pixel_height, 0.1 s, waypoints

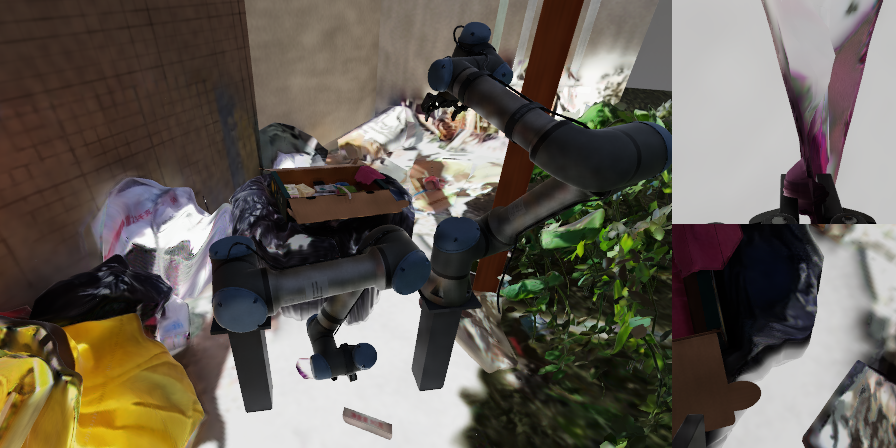R 347 331 1229, -8 87 49, 99 2 12, 88. L 30 1139 886, -19 82 54, -28 -58 77, 10. Camera 1192, 0 52 86, 100 0 0

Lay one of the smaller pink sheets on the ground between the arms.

L344366048500500500491
